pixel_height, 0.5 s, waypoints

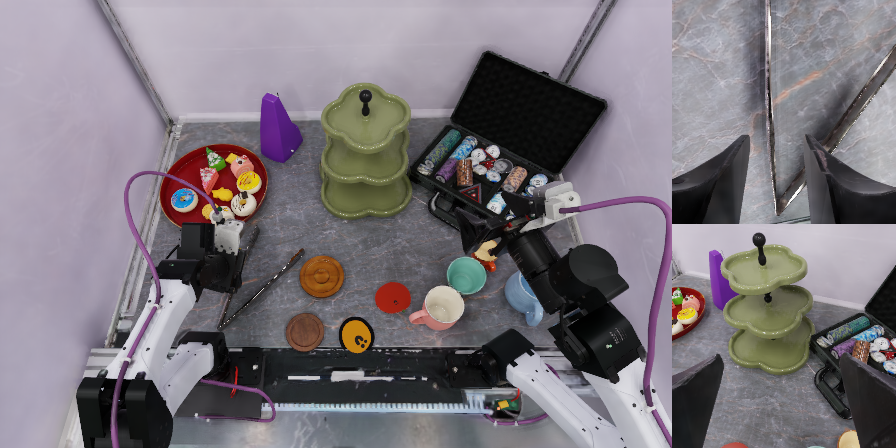R 225 576 359, -36 -4 93, 93 4 36, 87. L -278 889 357, 13 88 46, 96 0 -27, 38. Camera 954, -3 87 49, 100 3 0

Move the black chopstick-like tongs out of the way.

R485204378 L236279025502498499499
